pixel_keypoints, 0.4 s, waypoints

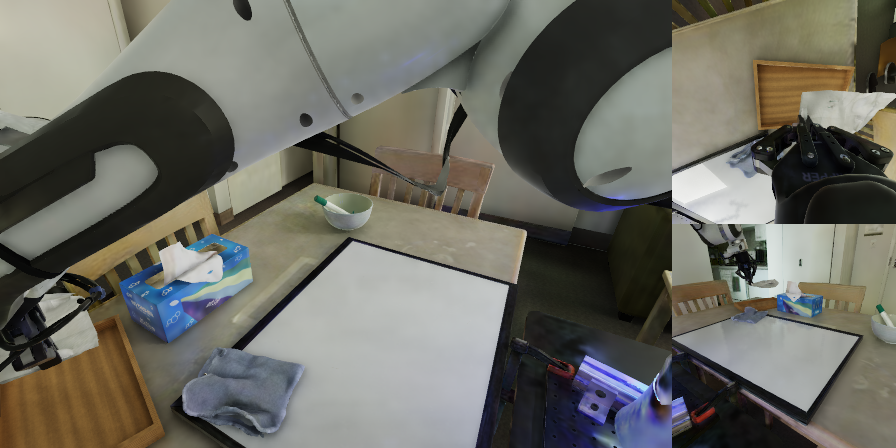R -367 167 448, -13 77 63, -63 -55 54, 9. Camera 508, 0 -88 -47

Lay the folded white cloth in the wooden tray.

R193681542231774527228757517
